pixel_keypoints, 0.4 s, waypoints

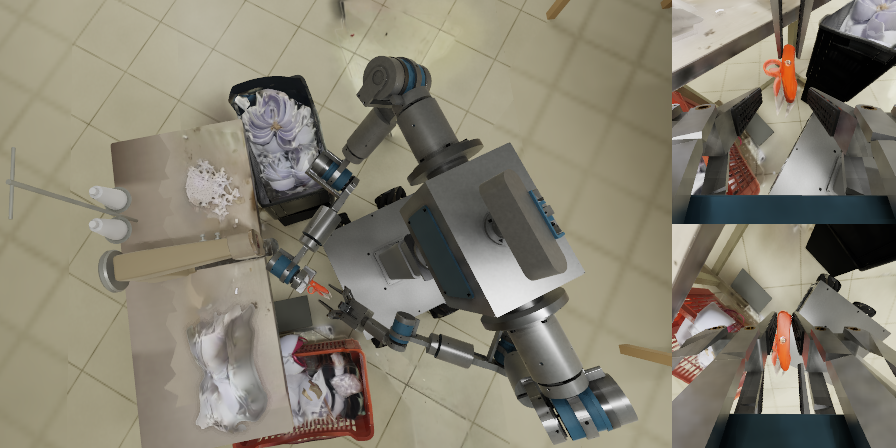R -104 206 1335, -1 15 99, 56 -82 13, 20. L -36 260 1335, -61 -28 74, 55 -82 14, 60. Base. Camera 1394, 0 -16 -99

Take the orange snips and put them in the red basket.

R470583500470586501473580499 L510625501492597498487610503 B500500500
